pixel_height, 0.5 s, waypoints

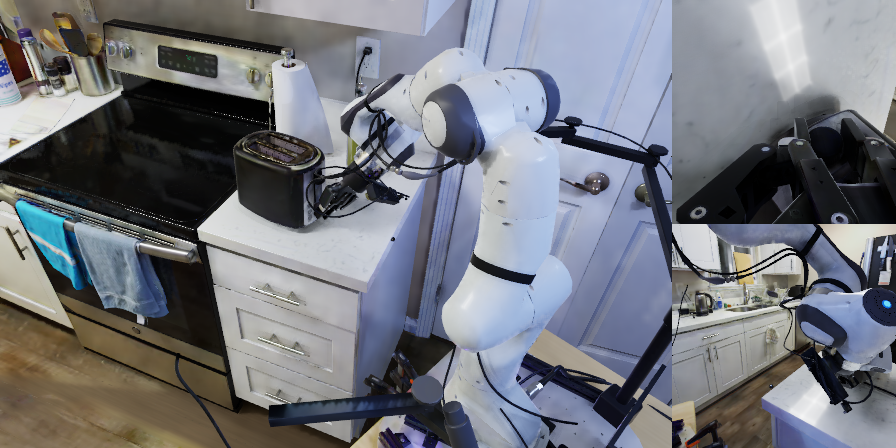R -24 822 1052, -65 75 -13, -53 -56 -64, 29. Camera 863, 1 63 78, 100 -1 0

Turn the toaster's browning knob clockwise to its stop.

R323213043476501520471
